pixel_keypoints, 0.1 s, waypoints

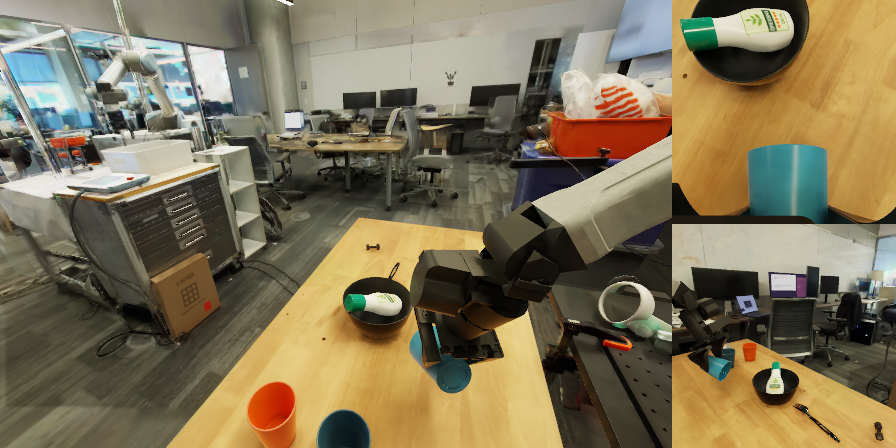R 177 226 441, -9 58 81, 99 1 10, 60. Camera 519, -6 -90 -43

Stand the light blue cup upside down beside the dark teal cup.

R635674475587748407637748394
